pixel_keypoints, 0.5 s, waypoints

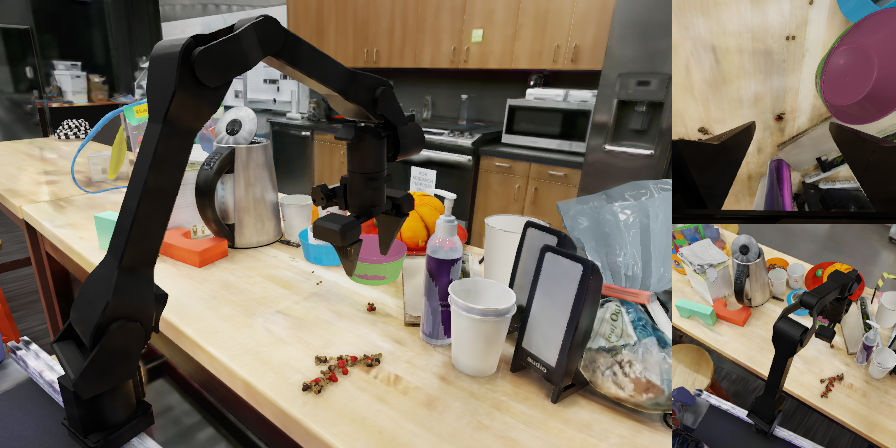R 50 54 691, 4 93 36, 64 -30 71, 86. Camera 357, 0 -94 -33

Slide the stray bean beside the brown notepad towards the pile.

R537461478516592466551556478
